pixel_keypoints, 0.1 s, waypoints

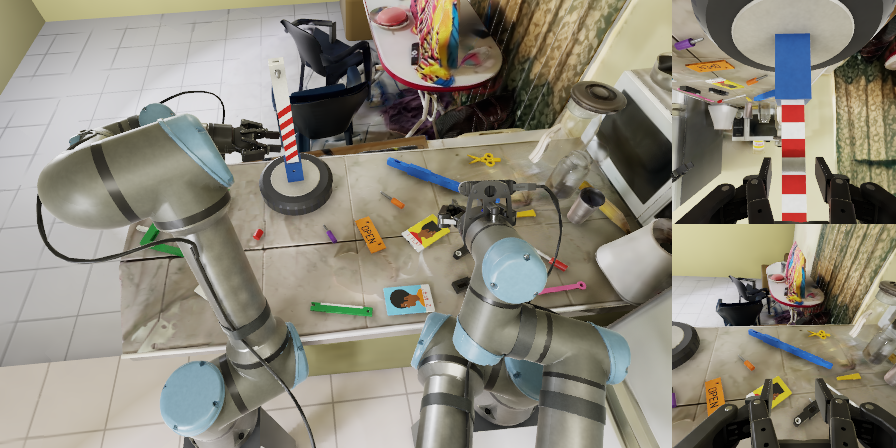R 267 -39 795, 12 -35 93, 99 -3 -14, 47. L -159 -220 1045, 96 0 29, -17 -81 56, 47. Camera 945, -3 -56 -83

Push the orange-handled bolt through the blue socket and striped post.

R637480561609456553643454553 L384373494430365492432388496
